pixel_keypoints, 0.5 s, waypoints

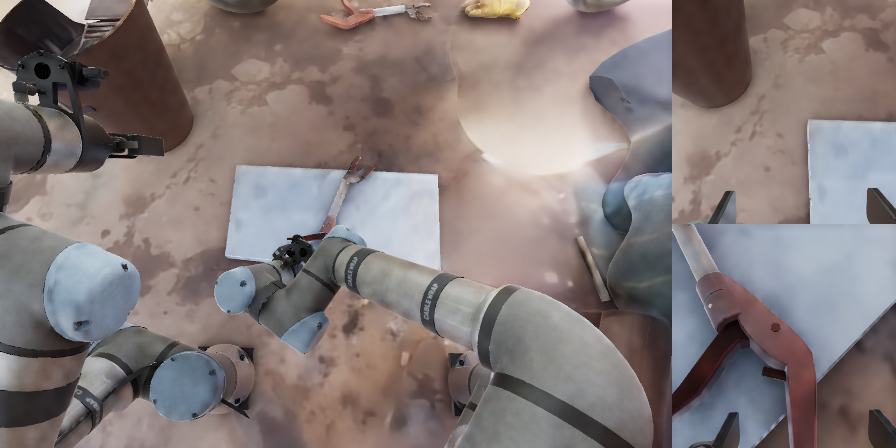R -53 109 881, 38 -1 92, 65 72 -26, 88. L -334 -123 580, 0 -15 99, 100 0 0, 88. Camera 920, -1 -34 -94

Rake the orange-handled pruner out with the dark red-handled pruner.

R456577510472552502488582514
